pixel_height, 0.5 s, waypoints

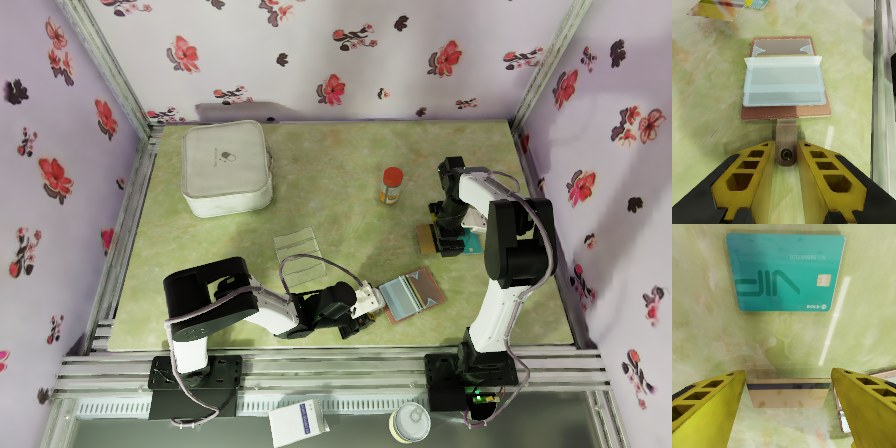R 277 936 503, -1 100 -1, 10 -1 -99, 84. L 81 959 310, 71 65 27, 36 0 -93, 20. Camera 972, 0 87 50, 100 0 0

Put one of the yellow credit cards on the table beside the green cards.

R436238015500503504497 L368311013500500500496
